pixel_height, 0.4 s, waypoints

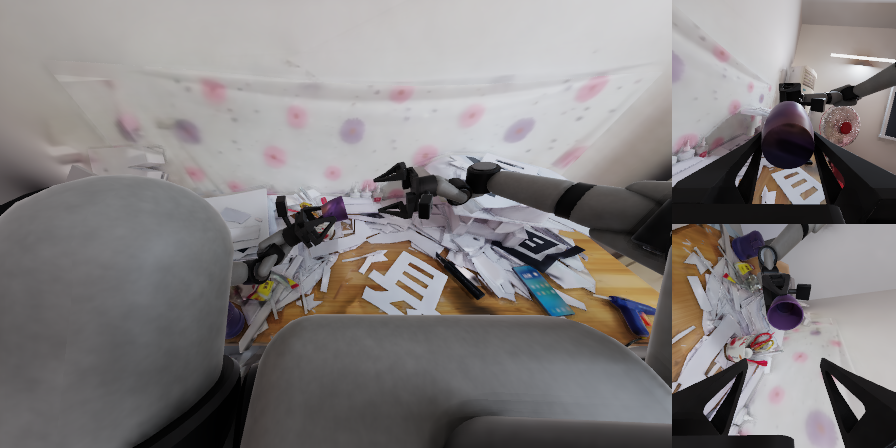R 121 306 409, -96 27 4, -26 -95 17, 89. L -14 341 372, 87 -43 25, 17 -23 -96, 59. Base. Camera 588, 0 71 70, 100 -1 0

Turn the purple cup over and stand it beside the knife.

R380196281500500500501 L338213249499499494489 B500500500
